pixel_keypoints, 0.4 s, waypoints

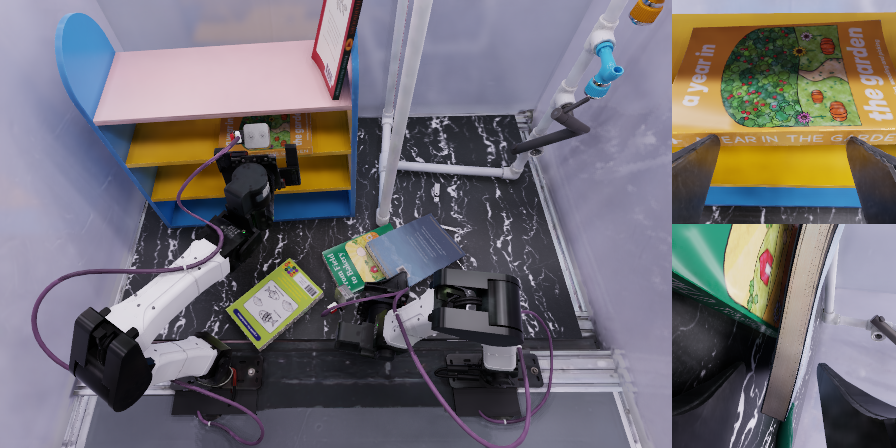R 147 142 988, 12 -67 73, 13 -72 -68, 55. L -150 -140 853, -7 -82 57, 100 -7 3, 97. Camera 963, -3 -51 -86

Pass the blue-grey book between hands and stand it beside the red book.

R563650496562588475564581513 L425465504457395504398400504
